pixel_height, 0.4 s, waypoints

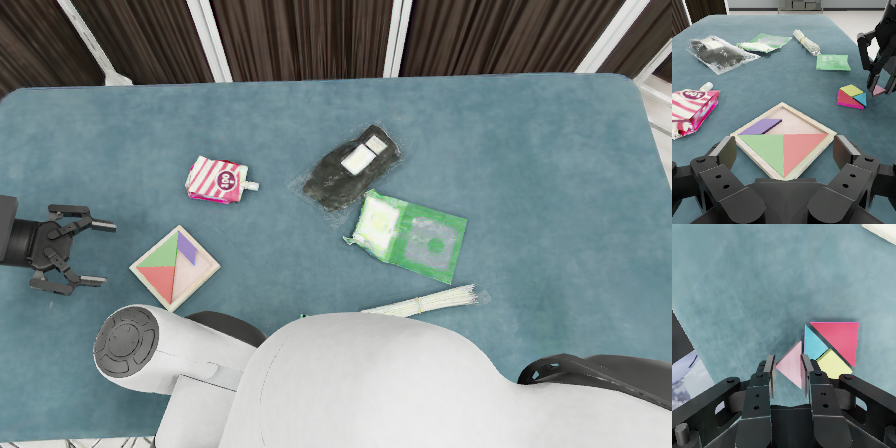R -201 790 64, 1 100 0, 28 0 96, 22. L -387 745 247, 89 45 0, 1 0 -100, 85. Camera 833, 0 93 37, 100 0 0

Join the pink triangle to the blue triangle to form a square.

R212367030500501501478 L107254088
